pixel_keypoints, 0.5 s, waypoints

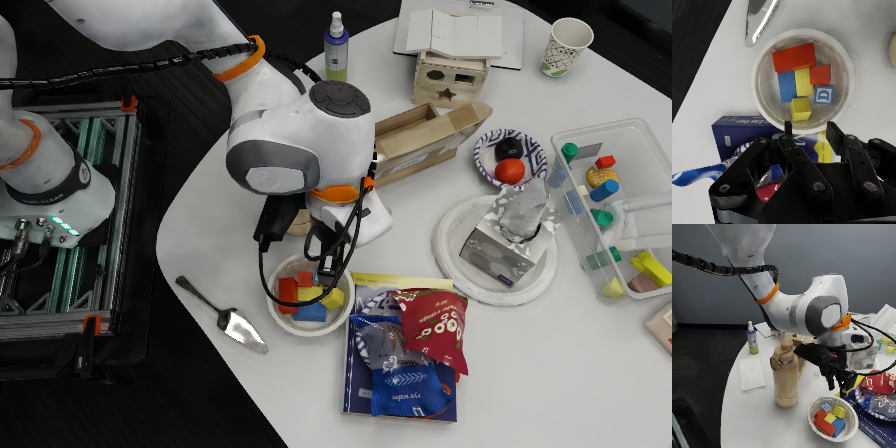R -6 76 827, -4 63 77, 18 -76 63, 44. Camera 909, 0 -43 -90

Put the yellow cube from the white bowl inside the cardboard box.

R505530533498616532504572527
